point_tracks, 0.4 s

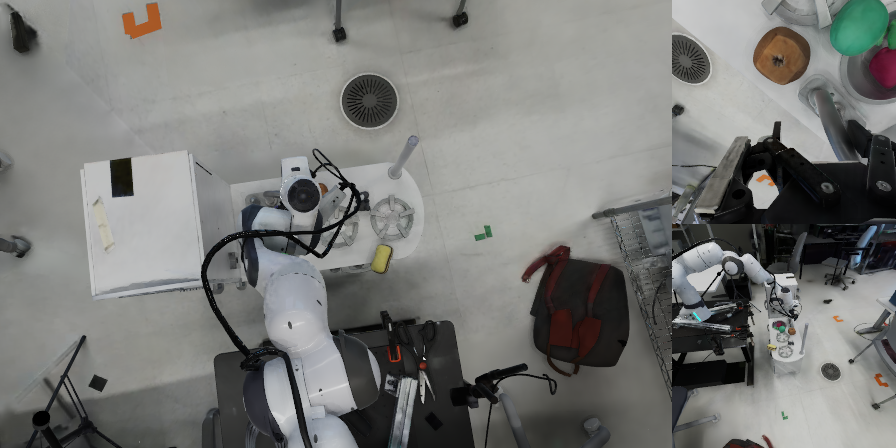R -118 -92 1318, -15 -9 98, -61 79 -2, 72. Camera 1439, -1 -10 -99
0: (296.5, 192.3, 1.200)
1: (303.6, 178.1, 1.319)
2: (283.5, 204.0, 1.317)

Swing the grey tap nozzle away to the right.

0: (297.9, 194.4, 1.142)
1: (304.8, 178.4, 1.260)
2: (285.9, 207.1, 1.261)
